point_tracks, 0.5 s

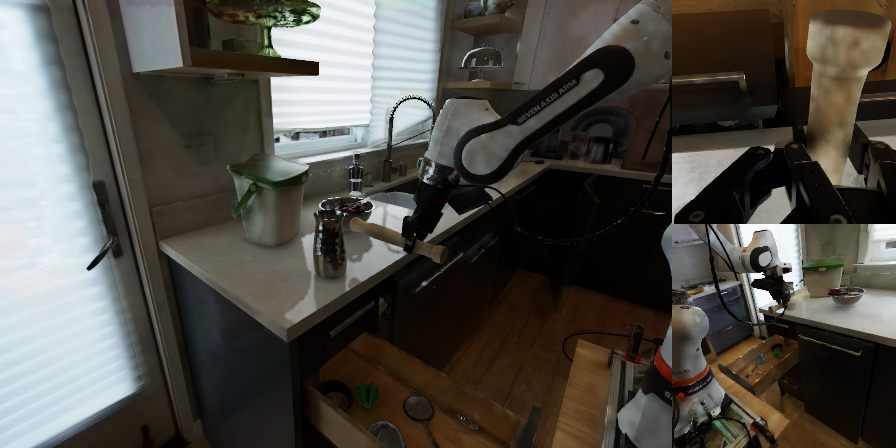R 186 54 791, -21 87 45, -71 19 -68, 35. Camera 428, 1 -93 -36
0: (429.5, 201.9, 0.736)
1: (419.0, 243.9, 0.809)
2: (406.4, 249.2, 0.772)

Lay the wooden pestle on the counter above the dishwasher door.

0: (372.2, 195.5, 0.874)
1: (364.7, 232.5, 0.939)
2: (360.8, 234.7, 0.924)
